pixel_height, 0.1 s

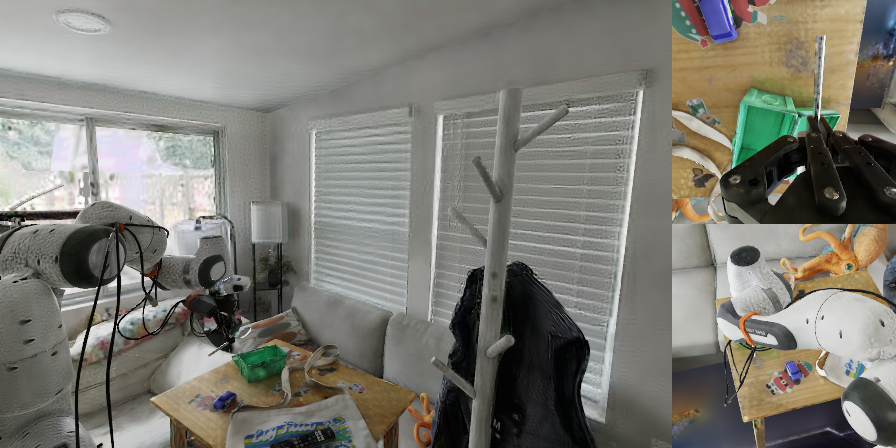R -328 514 1090, 11 99 13, -77 0 64, 6. Camera 635, 0 12 99, 100 -2 0

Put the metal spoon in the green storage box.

R255331144513518487494
